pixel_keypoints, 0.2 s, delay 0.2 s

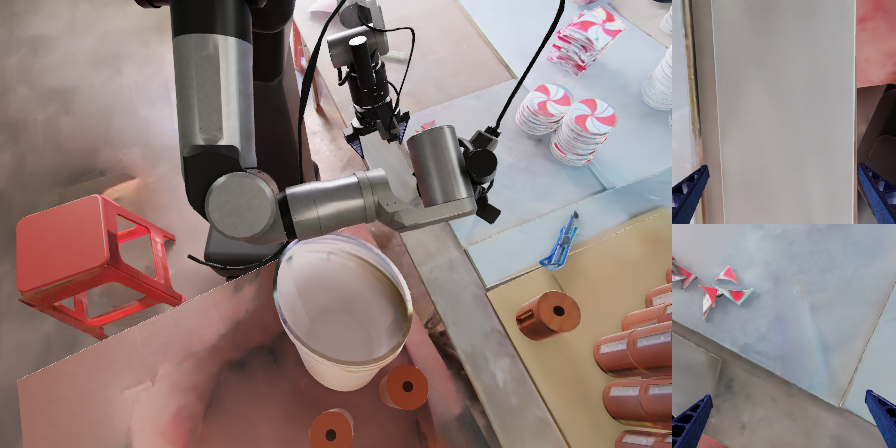R 249 -62 771, 41 -7 91, 77 56 -30, 103. L 119 -197 1000, 26 66 71, -93 37 0, 102. Camera 850, -5 -42 -91

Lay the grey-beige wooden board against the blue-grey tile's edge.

R615454500 L540325499532396502570372497
